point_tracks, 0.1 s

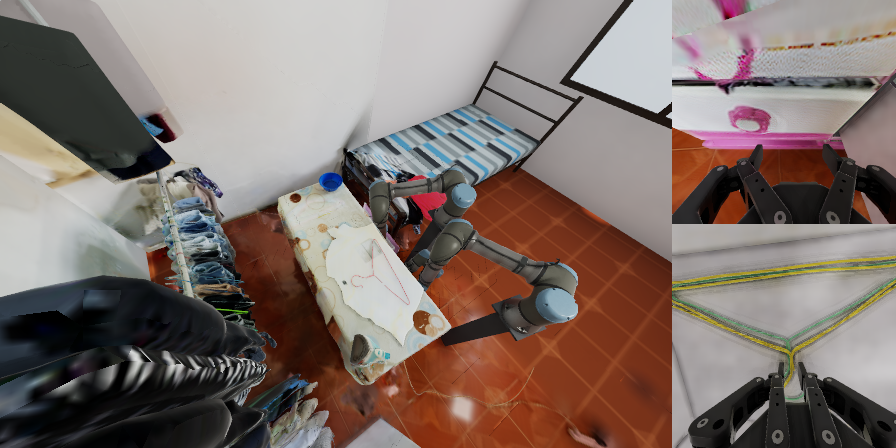R 236 179 1907, -1 56 83, -40 -76 51, 24. L 406 404 1561, -63 67 39, -47 -73 49, 88. Camera 1715, 1 -56 -83
0: (364.9, 237.5, 1.808)
1: (364.4, 246.6, 1.896)
2: (362.1, 242.5, 1.919)
10: (405.9, 271.0, 1.514)
11: (388.6, 274.5, 1.588)
12: (397.7, 287.5, 1.535)

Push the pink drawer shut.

0: (365.3, 235.7, 1.786)
1: (364.8, 245.0, 1.874)
2: (362.4, 240.8, 1.897)
10: (405.9, 271.0, 1.514)
11: (388.7, 274.5, 1.588)
12: (397.7, 287.5, 1.535)
